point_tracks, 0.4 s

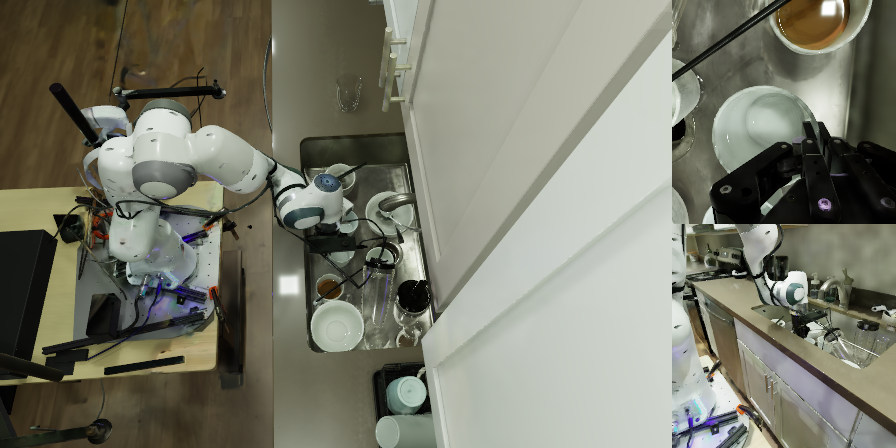R -27 89 1438, -1 58 82, -100 7 -7, 7. Camera 1220, 0 -45 -89
0: (327.4, 230.6, 1.340)
1: (331.7, 251.2, 1.439)
2: (323.3, 251.8, 1.437)

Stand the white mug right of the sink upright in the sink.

0: (331.6, 234.8, 1.353)
1: (335.4, 255.7, 1.449)
2: (329.1, 256.1, 1.449)
